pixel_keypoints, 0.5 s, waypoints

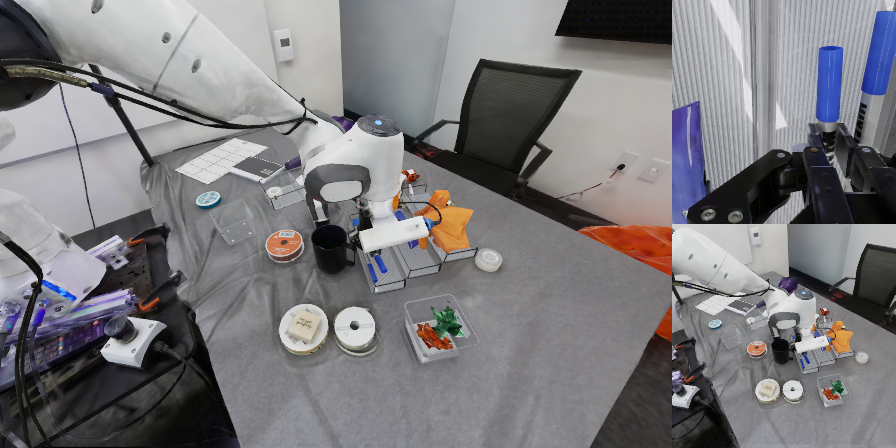R 100 67 674, 9 65 75, -97 23 -8, 16. Camera 536, -6 -74 -67

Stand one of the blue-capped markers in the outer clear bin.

R540491498542537498535539499
